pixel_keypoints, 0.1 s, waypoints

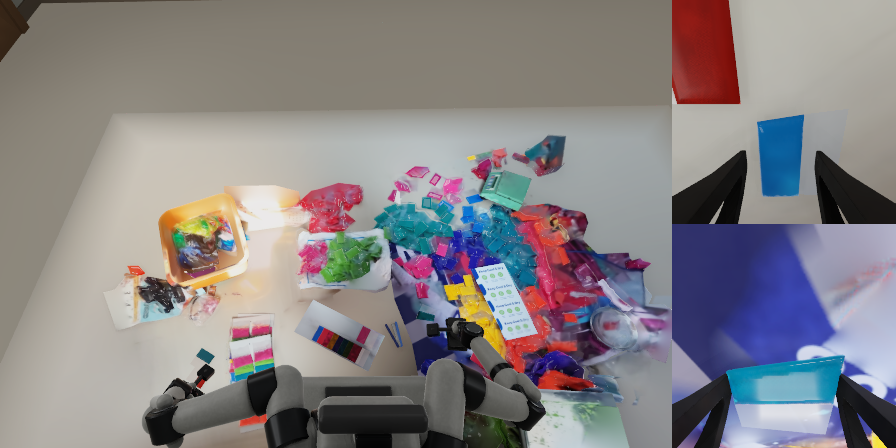R 428 426 1452, 1 55 83, 7 -83 55, 65. L -475 607 1347, 1 54 84, 87 41 -28, 43. Camera 1465, -2 -55 -83

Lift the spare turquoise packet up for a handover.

R625652485617685488615654484 L348754485368772485352755487
